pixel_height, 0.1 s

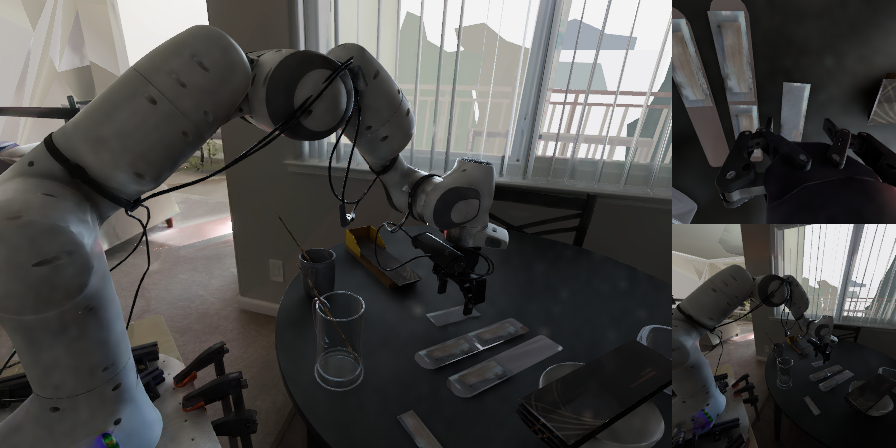R 282 532 769, 0 100 0, -40 0 92, 89. Camera 562, 0 39 92, 100 -1 0

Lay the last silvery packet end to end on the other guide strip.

R454304030500500500497
